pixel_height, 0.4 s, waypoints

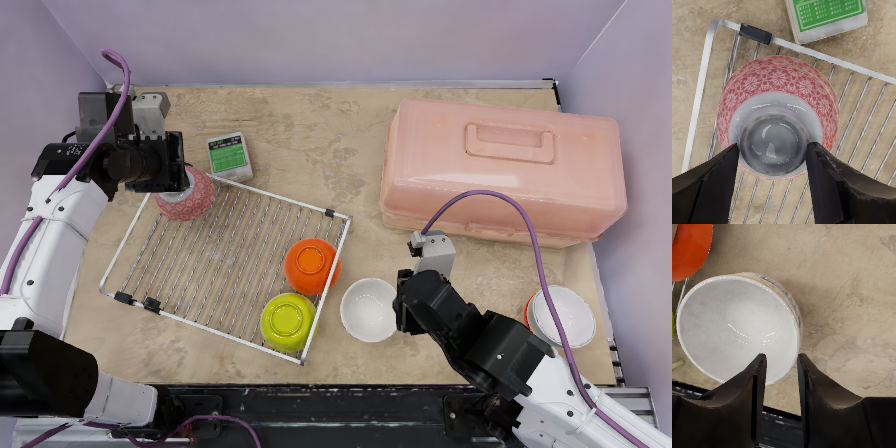R 109 708 112, -25 79 56, 97 20 16, 23. L -314 670 331, 3 87 50, 100 -2 -1, 50. Camera 847, -1 94 34, 100 1 0

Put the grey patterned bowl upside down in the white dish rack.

R407305124497504496501 L169181177500500502485
